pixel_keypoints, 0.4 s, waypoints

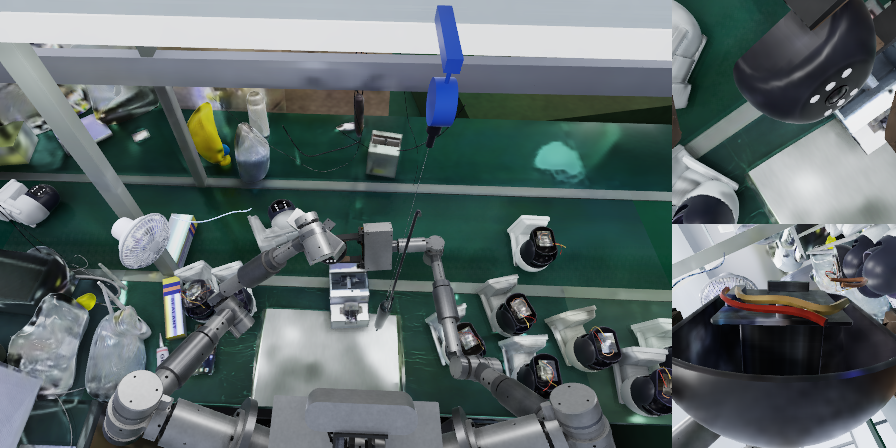R 7 77 1251, -100 6 0, 5 83 56, 73. L -38 51 1163, 8 20 98, 79 58 -18, 78. Camera 1376, 1 -55 -83

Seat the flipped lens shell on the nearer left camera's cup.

R541534500502518523503558478 L472525504488558502480504503
